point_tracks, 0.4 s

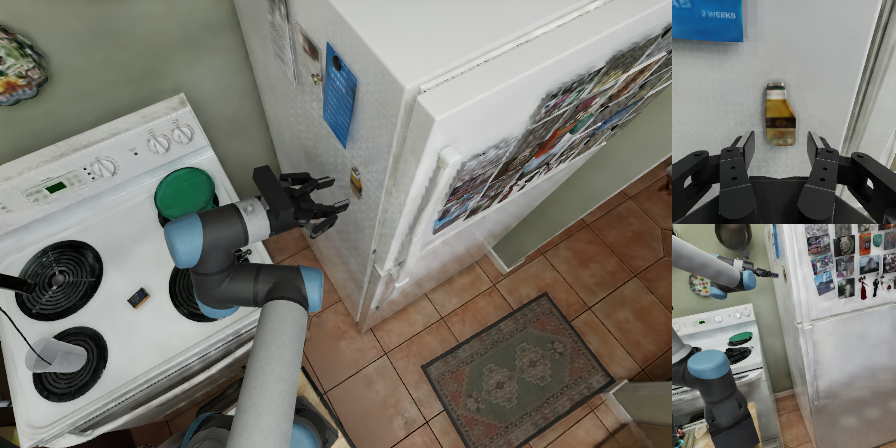R -4 -57 697, 81 -30 51, 51 78 -35, 48. Camera 1058, 0 -41 -91
0: (278.6, 211.9, 0.636)
1: (325.2, 181.0, 0.709)
2: (343.3, 207.7, 0.686)

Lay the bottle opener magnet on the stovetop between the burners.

0: (297.0, 205.9, 0.660)
1: (340.5, 176.6, 0.732)
2: (358.5, 202.1, 0.708)
